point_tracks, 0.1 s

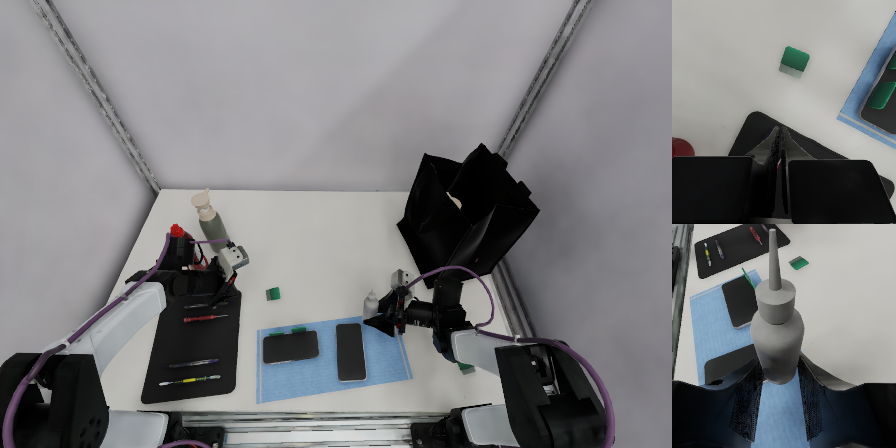R 83 223 778, -96 -8 27, 26 -64 72, 33. L -260 172 815, 56 12 82, 59 64 -49, 0. Camera 842, 2 -62 -79
0: (419.7, 322.6, 0.746)
1: (367.5, 323.8, 0.759)
2: (371.4, 305.5, 0.797)
10: (191.8, 293.4, 0.716)
11: (236.8, 293.7, 0.810)
12: (233.5, 287.9, 0.820)

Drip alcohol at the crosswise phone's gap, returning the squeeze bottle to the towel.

0: (415.2, 323.3, 0.724)
1: (363.5, 320.2, 0.758)
2: (365.5, 314.6, 0.775)
10: (191.8, 293.4, 0.716)
11: (236.8, 293.6, 0.810)
12: (233.5, 287.8, 0.820)
